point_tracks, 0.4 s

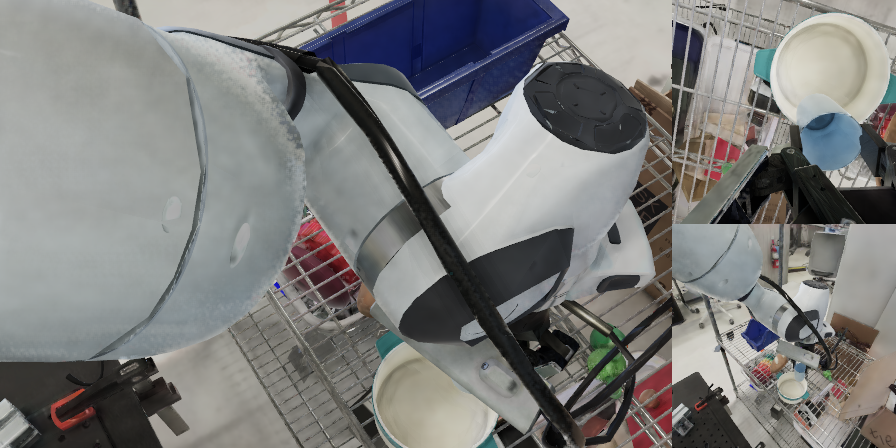R 131 112 727, -1 51 86, -77 -55 32, 48. Camera 825, 0 -50 -87
0: (505.8, 288.8, 0.624)
1: (512.0, 370.9, 0.716)
2: (449.6, 325.1, 0.738)

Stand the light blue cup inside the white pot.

0: (480.3, 304.3, 0.610)
1: (472.8, 369.5, 0.710)
2: (446.9, 350.1, 0.719)
